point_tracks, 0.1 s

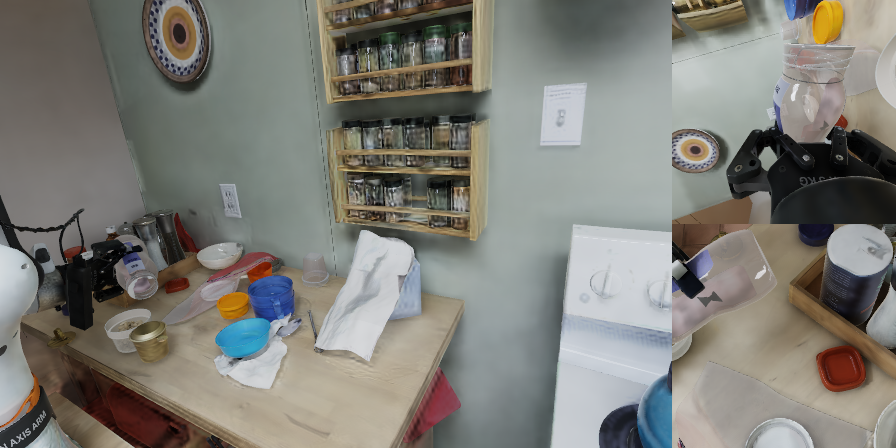R -474 92 930, 59 -19 78, -22 90 39, 72. Camera 516, -10 -94 -34
0: (84.0, 277.1, 0.837)
1: (139.4, 245.5, 0.913)
2: (138.6, 278.2, 0.948)

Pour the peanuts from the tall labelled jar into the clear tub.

0: (90.5, 276.8, 0.850)
1: (142.4, 249.3, 0.938)
2: (144.8, 276.6, 0.954)
